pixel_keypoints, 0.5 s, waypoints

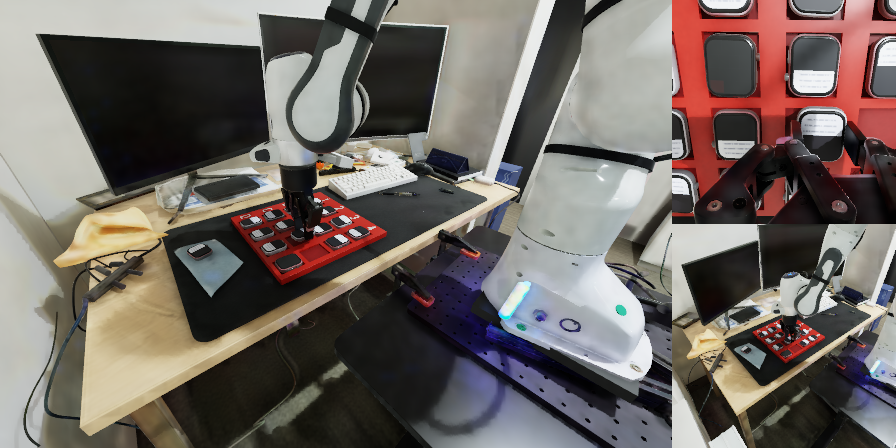R -76 15 614, 2 86 52, 60 41 -69, 41. Camera 368, 1 -86 -52

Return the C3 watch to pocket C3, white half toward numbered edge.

R460440506460504498470518513
